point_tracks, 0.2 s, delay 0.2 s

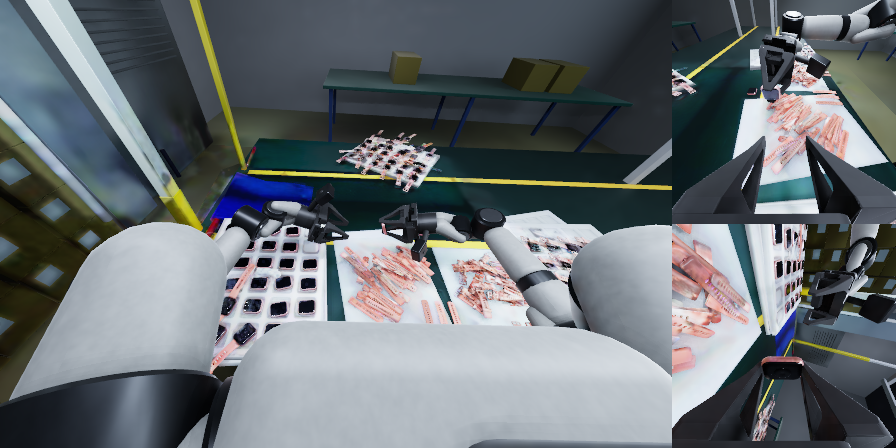R 139 5 611, -92 6 39, -33 -67 -67, 43. L 23 14 582, 92 29 26, -2 69 -72, 49. Base. Camera 567, 4 -70 -71
0: (430.3, 223.3, 0.564)
1: (386.4, 232.9, 0.632)
2: (382.6, 218.4, 0.590)
10: (302.0, 216.0, 0.550)
11: (344.5, 238.8, 0.557)
12: (344.2, 220.6, 0.607)
base: (0.000, 0.000, 0.000)

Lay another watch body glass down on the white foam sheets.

0: (436.0, 219.7, 0.562)
1: (392.7, 230.8, 0.633)
2: (388.0, 219.3, 0.599)
10: (299.7, 213.7, 0.538)
11: (340.8, 239.9, 0.554)
12: (340.5, 221.5, 0.605)
